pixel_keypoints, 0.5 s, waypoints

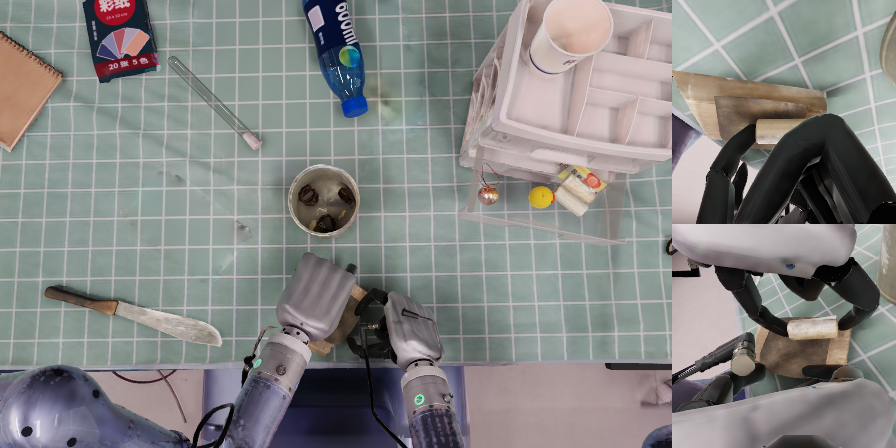R 29 155 756, -81 6 58, 28 -83 48, 35, tips 1 94 120, -12 124 145, -13 78 80, -33 85 79, -50 86 72. L -5 111 760, 34 26 90, 45 -89 8, 49, tips 17 89 125, 35 131 145, 29 86 80, 43 86 70, 61 88 61. Camera 801, -2 -11 -99

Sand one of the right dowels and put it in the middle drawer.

R593662504515684502526627507t500500499i500500500 L470600501505609497498627502t500500500i500500500l500500500
